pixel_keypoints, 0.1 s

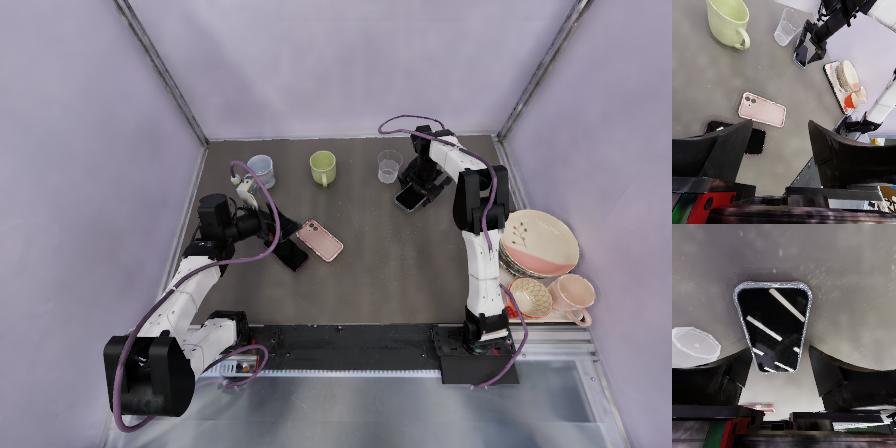R 270 -100 1005, 17 38 91, 68 62 -39, 87. L -129 -5 789, 72 -37 58, 66 14 -74, 87. Camera 857, -4 -48 -87

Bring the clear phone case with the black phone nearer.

R580428492563440495589470493 L412524500464502496441494503
